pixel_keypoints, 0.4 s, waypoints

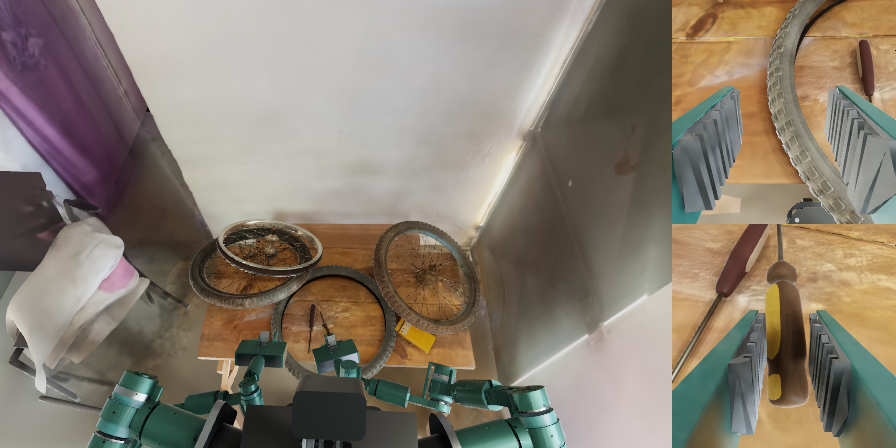R -26 432 1503, -21 -26 94, 96 -22 15, 21. L -234 393 1382, 3 -17 98, 100 4 -2, 40. Camera 1548, 0 -55 -83

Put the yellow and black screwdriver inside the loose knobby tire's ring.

R500700517491674517496672515 L426693500444668500424667500
